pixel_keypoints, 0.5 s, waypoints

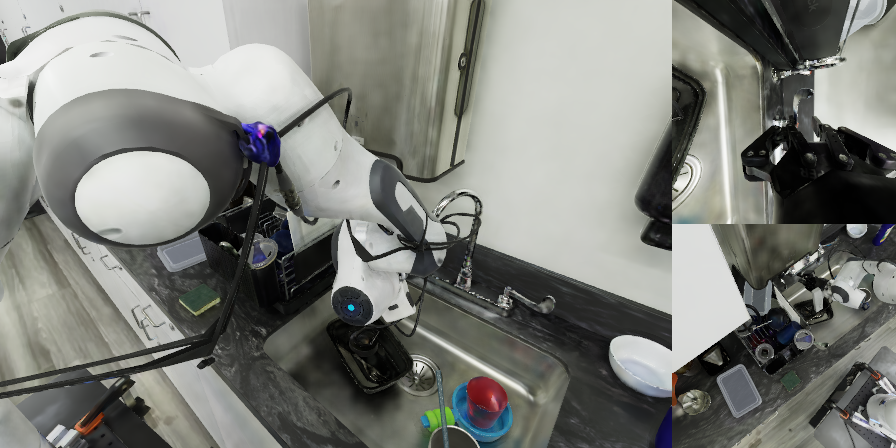R 167 81 820, 41 -13 90, 26 -93 -25, 37. Camera 742, -3 -86 -51

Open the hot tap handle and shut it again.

R564556615574551597580527598
